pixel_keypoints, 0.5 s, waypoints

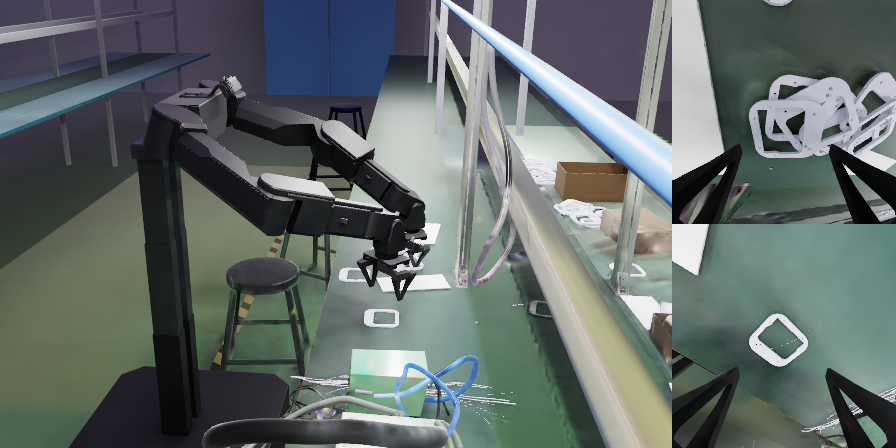R 122 160 1675, 0 94 34, 63 26 -73, 98. L 215 88 1999, 1 84 53, -29 -51 81, 99. Camera 809, 0 -94 -34

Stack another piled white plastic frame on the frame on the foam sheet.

R550530500532585502566611499 L574495502563531502579566499
